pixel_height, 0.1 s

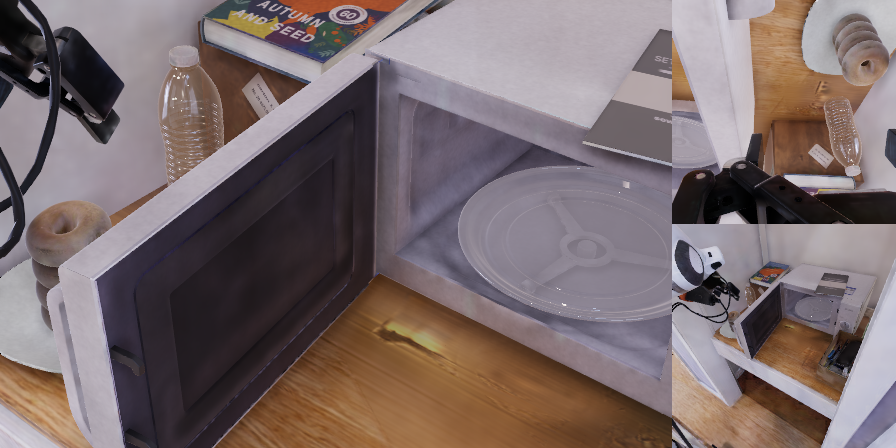R -191 345 628, 23 86 46, -88 -2 48, 88. Camera 641, 0 57 82, 100 0 0

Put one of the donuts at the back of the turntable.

R049097290507473495499
